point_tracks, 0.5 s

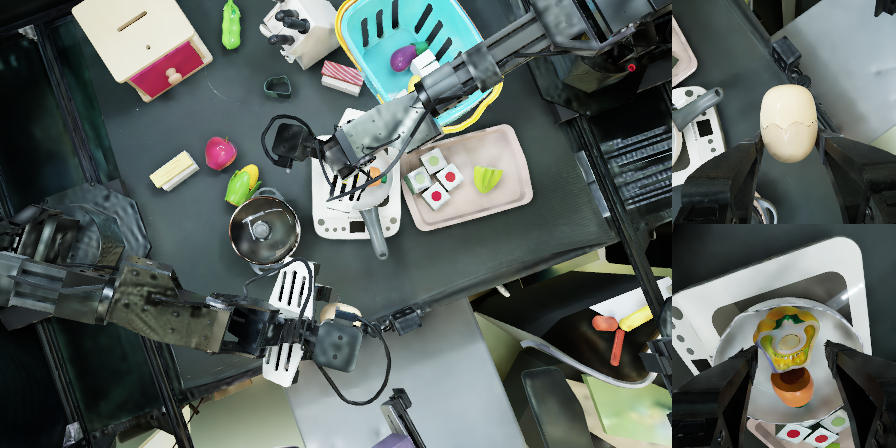R 24 -88 804, -3 4 100, 26 -96 5, 51. L -7 128 666, 56 14 82, -20 98 -3, 38. Camera 859, -1 -7 -100
0: (355.3, 159.0, 0.684)
1: (344.6, 191.9, 0.802)
2: (355.4, 151.7, 0.805)
10: (273.3, 317.7, 0.568)
11: (326.5, 336.3, 0.665)
12: (334.8, 295.6, 0.666)

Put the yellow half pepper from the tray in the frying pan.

0: (358.2, 148.4, 0.625)
1: (345.7, 185.3, 0.743)
2: (357.1, 142.4, 0.746)
10: (274.0, 311.3, 0.568)
11: (330.7, 317.2, 0.665)
12: (333.3, 303.0, 0.666)
